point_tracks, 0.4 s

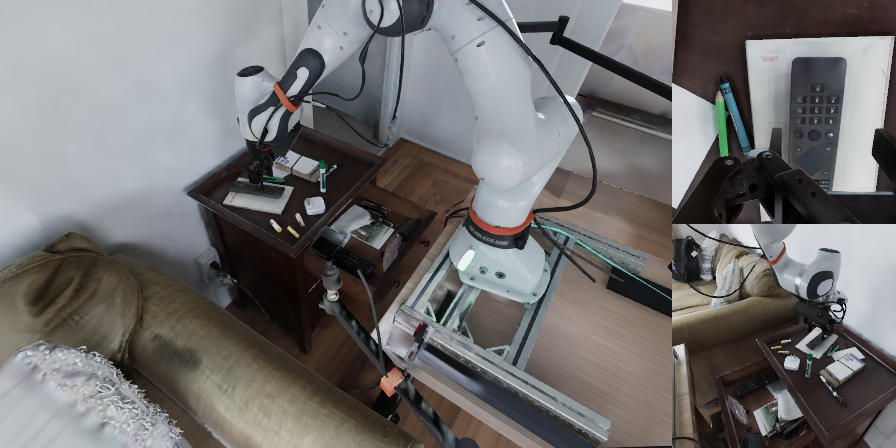R -216 -129 1195, -2 71 71, -28 68 -68, 68. Camera 1090, 0 -69 -73
0: (260.3, 148.2, 1.110)
1: (270.7, 173.0, 1.225)
2: (259.0, 190.4, 1.165)

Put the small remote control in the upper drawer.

0: (257.8, 158.9, 1.143)
1: (268.6, 180.8, 1.260)
2: (257.2, 198.9, 1.202)
